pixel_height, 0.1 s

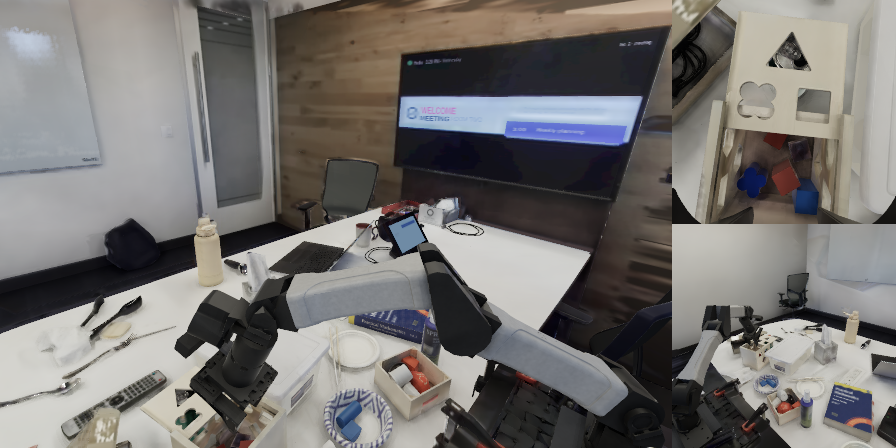R -142 506 420, -39 90 20, 40 -3 92, 54. Camera 669, 1 34 94, 100 -3 0

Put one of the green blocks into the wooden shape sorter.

R241401201500500506501
